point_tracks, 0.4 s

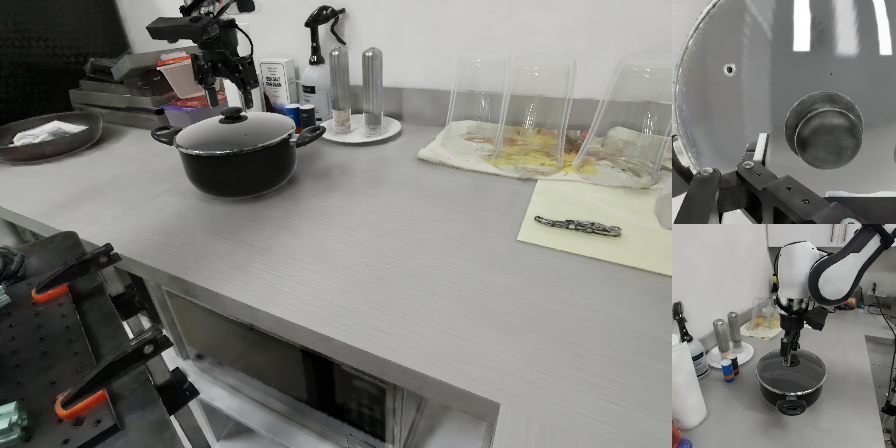R -212 -232 768, 4 84 55, -87 -23 43, 87. Camera 356, -6 -84 -54
0: (218.7, 44.9, 0.703)
1: (251.9, 112.5, 0.745)
2: (212.0, 107.0, 0.791)

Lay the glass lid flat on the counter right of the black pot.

0: (217.4, 46.4, 0.701)
1: (252.3, 113.4, 0.742)
2: (212.2, 109.4, 0.789)
